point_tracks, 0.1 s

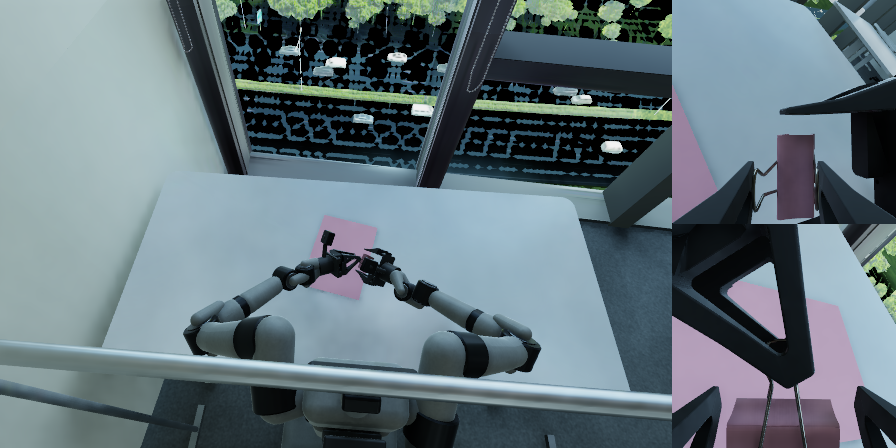R 90 121 1264, -69 -29 66, 38 -93 0, 71. L 62 110 1258, 89 -18 42, 45 19 -87, 33. Camera 1259, 2 -52 -85
0: (392.1, 274.5, 1.184)
1: (358.0, 273.8, 1.264)
2: (368.6, 248.0, 1.264)
10: (321.6, 266.2, 1.208)
11: (358.9, 260.0, 1.235)
12: (351.0, 255.7, 1.281)

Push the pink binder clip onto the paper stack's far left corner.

0: (392.1, 274.6, 1.185)
1: (358.1, 274.1, 1.266)
2: (368.8, 248.1, 1.266)
10: (318.3, 264.7, 1.203)
11: (355.4, 258.2, 1.233)
12: (348.3, 254.4, 1.274)
